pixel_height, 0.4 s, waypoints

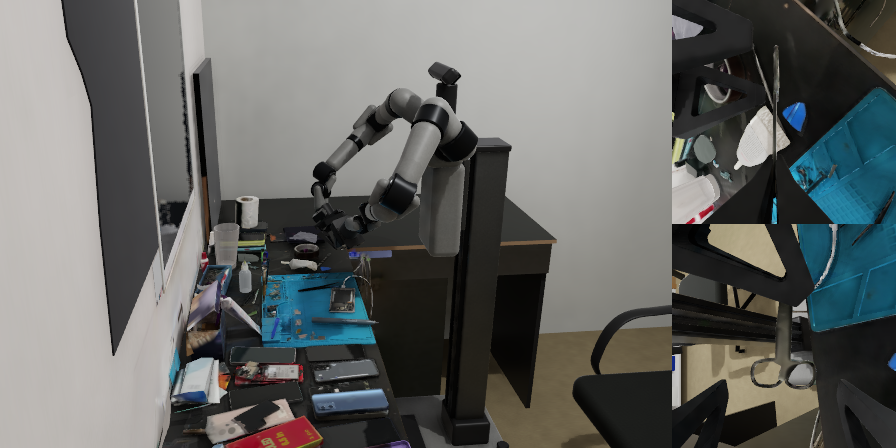R 23 780 1975, 52 66 -55, -78 62 1, 68. L 10 770 1912, -33 74 58, 52 66 -55, 1. Camera 872, 0 34 94, 100 0 0

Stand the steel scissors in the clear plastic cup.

R329235118487500542461 L332251095519475468499
